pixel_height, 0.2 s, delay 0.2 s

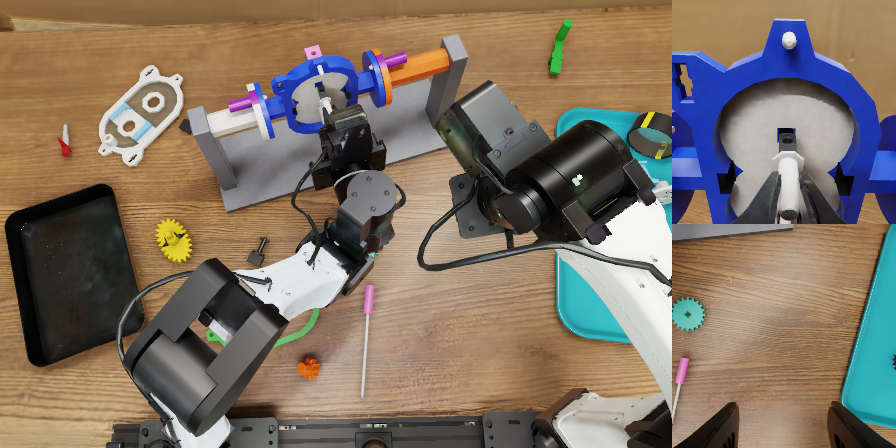R 163 609 238, 8 94 34, 98 -14 15, 44. L -24 686 396, -30 3 95, 95 -1 30, 10. Camera 908, -2 94 33, 100 2 0

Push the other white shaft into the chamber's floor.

R490201299500500500499 L330113223501501501490
